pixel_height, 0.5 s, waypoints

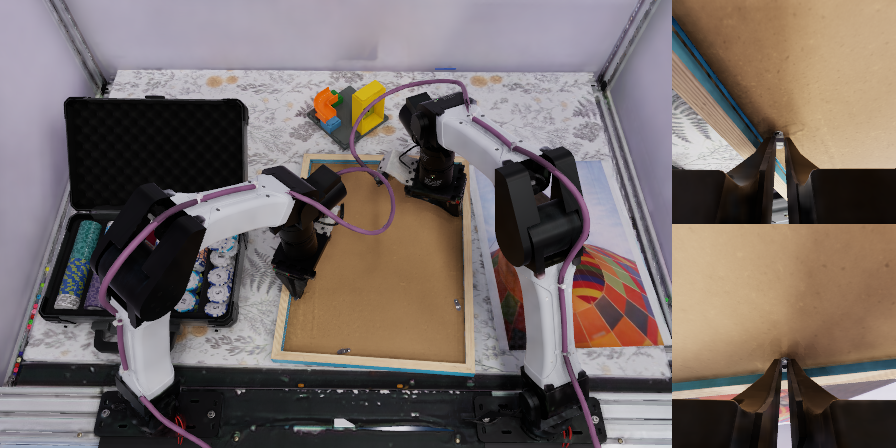R 200 882 554, 9 100 -2, 31 -1 95, 7. L -86 904 405, 5 100 -4, 92 -6 -39, 7. Camera 929, -2 86 51, 100 2 0

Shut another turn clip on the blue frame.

R452209047500500500493 L298282033503514501493
